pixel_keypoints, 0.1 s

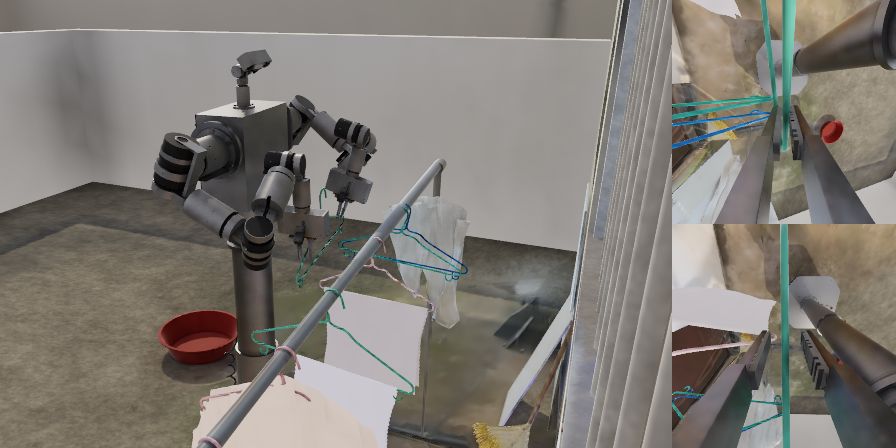R -92 95 1802, 3 90 44, -94 -12 31, 26. L 13 -30 2081, -27 90 35, -89 -37 27, 7. Camera 2125, 0 -94 -34

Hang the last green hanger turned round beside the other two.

R465493490475548492461545492 L513440500501486499506488501
